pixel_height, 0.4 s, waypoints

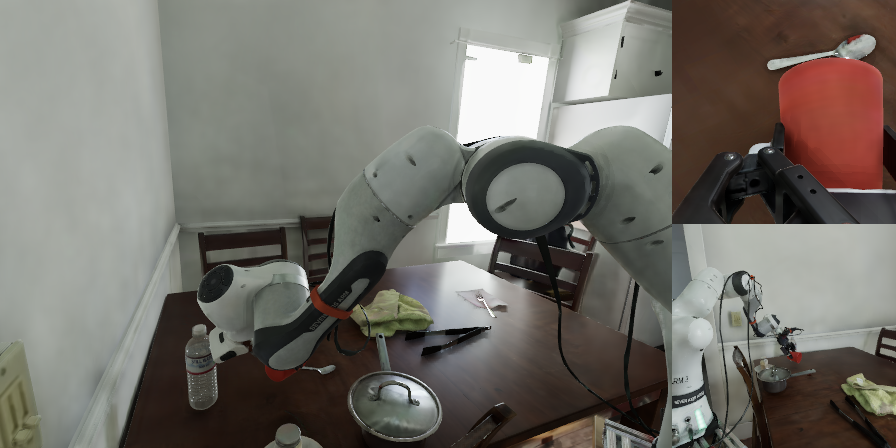R -106 486 681, 24 79 56, 92 0 -40, 68. Camera 590, 1 22 98, 100 -3 0

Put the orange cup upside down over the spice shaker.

R290363169429487525460
